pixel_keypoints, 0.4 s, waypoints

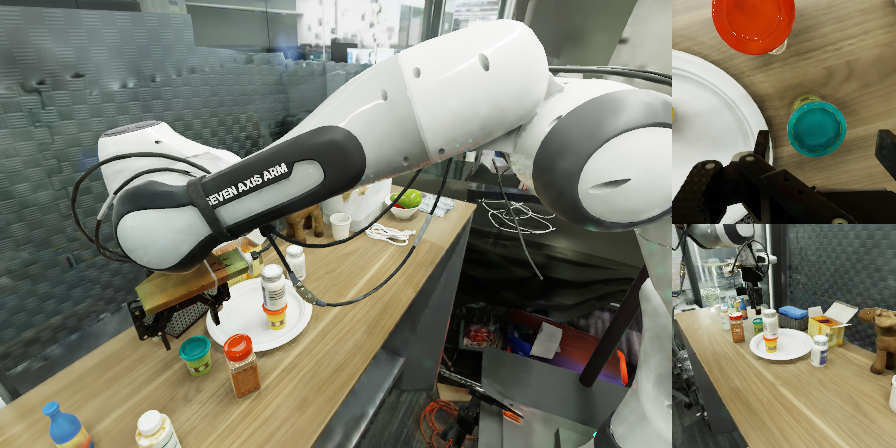R -241 183 563, 0 87 49, -76 32 -57, 73. Camera 530, 0 -87 -49

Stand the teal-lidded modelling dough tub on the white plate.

R341582518385644519328687514
